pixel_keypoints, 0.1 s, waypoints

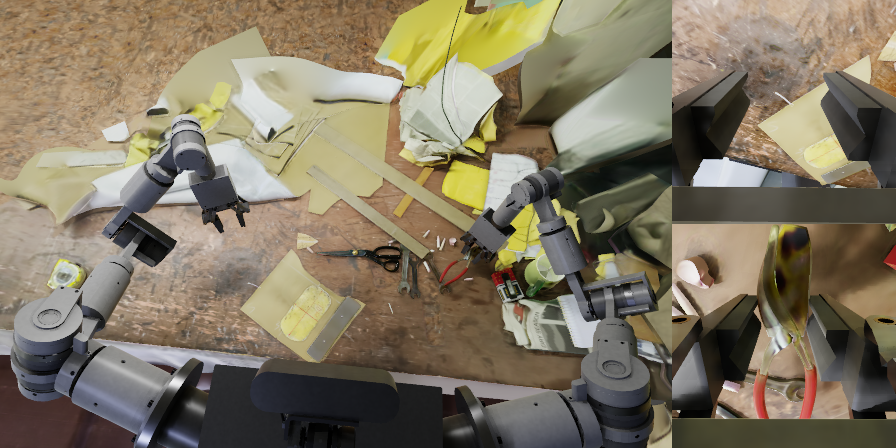R 401 90 1293, -6 46 88, 67 67 -30, 29. L -280 1 1167, 7 57 82, 95 -28 11, 46. Camera 1257, 2 -42 -91

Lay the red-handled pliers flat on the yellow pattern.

R638509426619530432630544434 L382459500406496500385504501
